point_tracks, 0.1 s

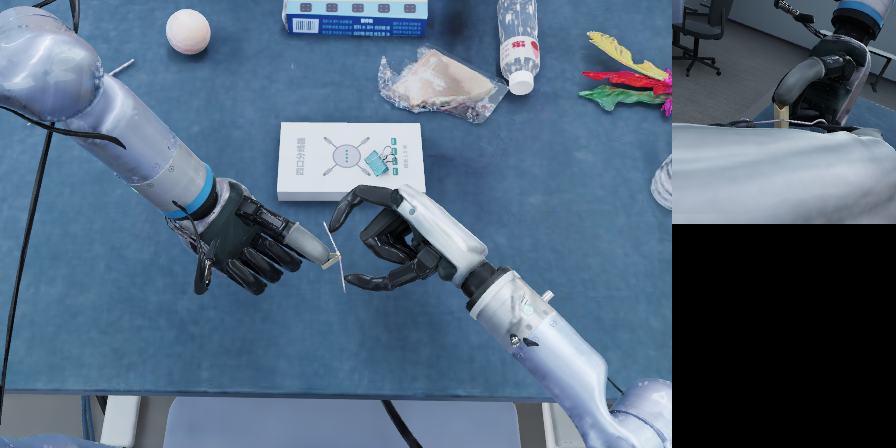R 8 28 625, -96 29 -5, -30 -94 17, 44, tips -17 97 110, -35 135 128, -33 76 79, -49 76 68, -62 75 55. L -13 34 624, 97 24 -5, 0 19 98, 31, tips 5 96 111, 24 124 139, 30 74 94, 41 75 75, 56 74 64. Camera 715, 0 -47 -88
0: (458.9, 216.8, 0.632)
1: (354.3, 283.0, 0.620)
2: (335.0, 221.5, 0.631)
3: (-0.017, 0.097, 0.110)
4: (-0.035, 0.135, 0.128)
5: (-0.033, 0.076, 0.079)
6: (-0.049, 0.076, 0.068)
7: (-0.062, 0.075, 0.055)
10: (206.4, 229.1, 0.630)
11: (323.2, 261.7, 0.649)
12: (321.9, 254.7, 0.600)
13: (0.005, 0.096, 0.111)
14: (0.024, 0.124, 0.139)
15: (0.030, 0.074, 0.094)
16: (0.041, 0.075, 0.075)
17: (0.056, 0.074, 0.064)

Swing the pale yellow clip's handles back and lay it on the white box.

0: (450.0, 220.0, 0.631)
1: (344.5, 283.8, 0.620)
2: (326.8, 227.4, 0.630)
4: (-0.035, 0.134, 0.128)
10: (206.4, 229.1, 0.630)
11: (323.0, 260.7, 0.642)
12: (322.1, 255.8, 0.607)
13: (0.005, 0.096, 0.112)
